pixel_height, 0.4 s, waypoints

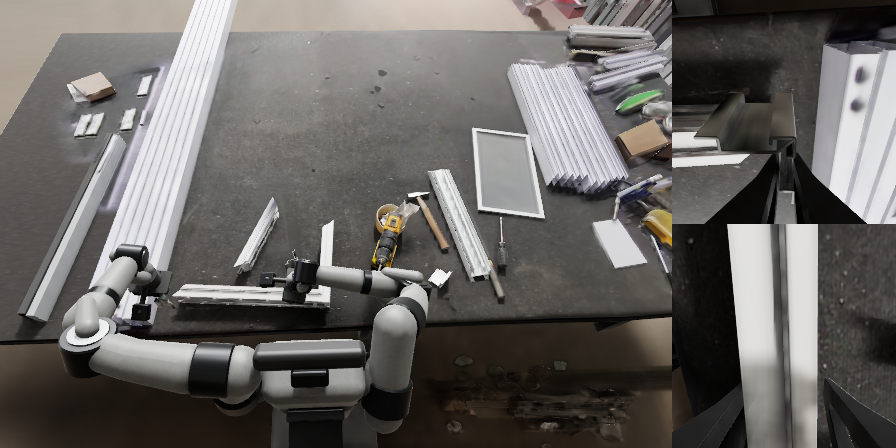R -131 1138 425, -26 97 1, 6 0 100, 47. L -512 1048 396, -12 99 1, -99 -12 1, 9. Camera 1194, 1 85 52, 100 -1 0

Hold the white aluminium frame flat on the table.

R291295057500499500453 L159292146500500500491
